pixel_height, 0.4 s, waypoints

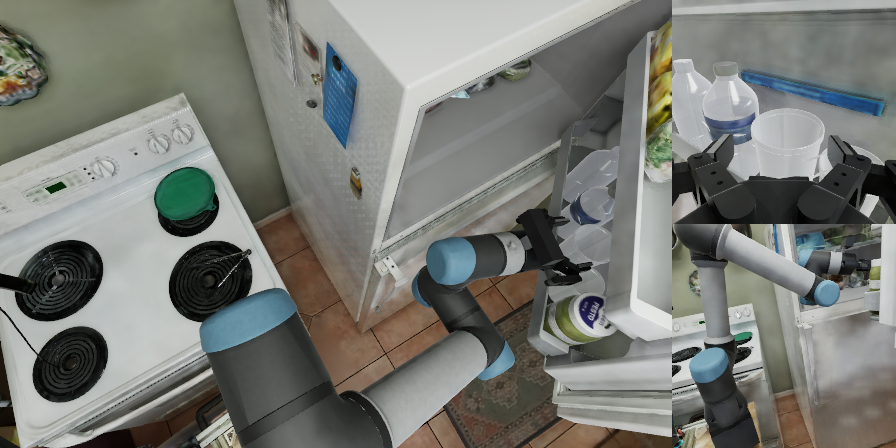R 453 646 249, 95 24 21, 21 0 -98, 83. Camera 1058, 0 91 41, 100 0 0

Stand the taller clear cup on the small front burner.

R593244398500500499501
